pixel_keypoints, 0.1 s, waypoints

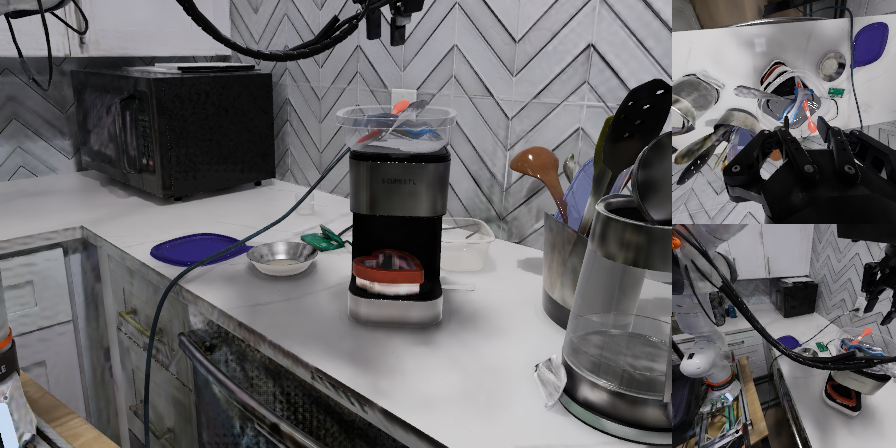R 66 -252 775, 4 86 51, -59 -39 71, 46. Camera 392, 0 -96 -29

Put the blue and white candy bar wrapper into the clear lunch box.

R549103497565220500535209496
